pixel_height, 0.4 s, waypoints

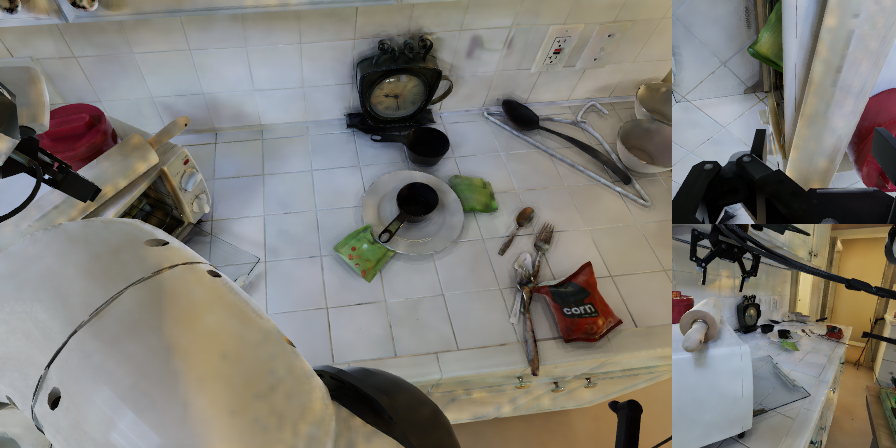R -363 469 371, 3 94 33, -86 -14 49, 78. Camera 763, 0 84 54, 100 0 0

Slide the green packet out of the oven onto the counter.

R121208274510445506499
